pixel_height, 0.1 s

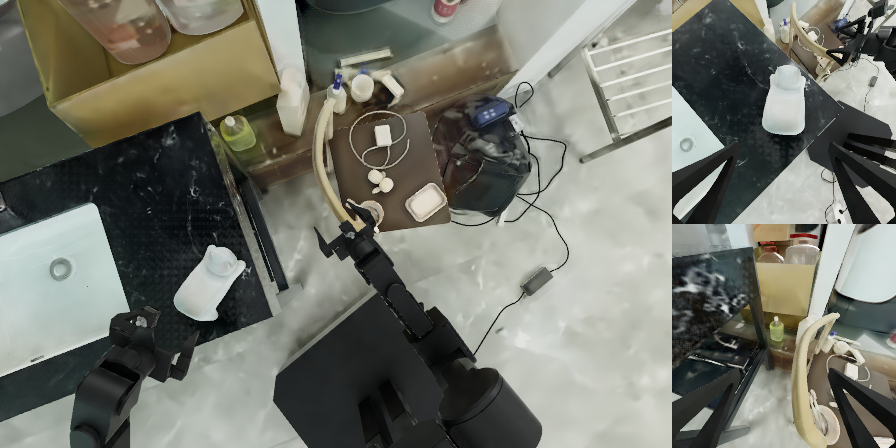R 0 1006 139, -57 37 74, 79 -1 61, 99. L -303 784 -92, 19 86 48, 92 2 -40, 99. Camera 930, 0 99 12, 100 0 0

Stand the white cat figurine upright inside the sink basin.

L173320144497503499500
